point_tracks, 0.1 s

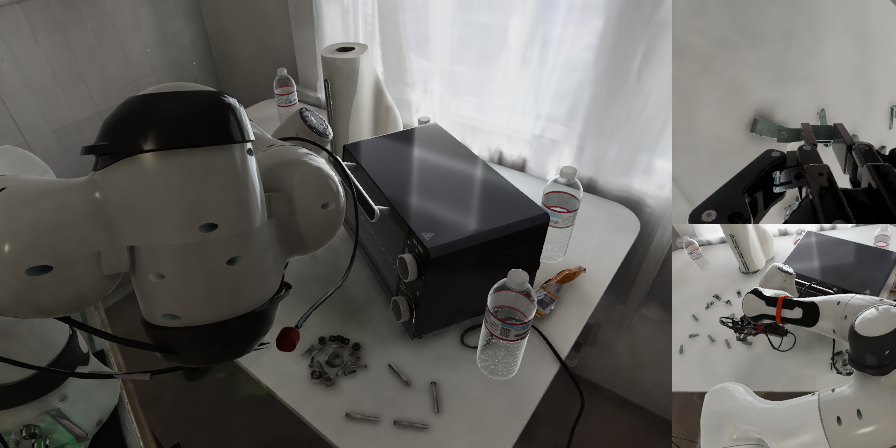R -230 -5 988, -58 48 66, -68 -73 -8, 21. Camera 647, -9 -78 -62
0: (254.8, 192.5, 0.909)
1: (235.4, 228.6, 0.990)
2: (222.1, 214.8, 0.987)

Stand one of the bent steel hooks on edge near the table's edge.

0: (256.5, 197.6, 0.873)
1: (236.5, 227.5, 0.962)
2: (228.2, 222.4, 0.957)
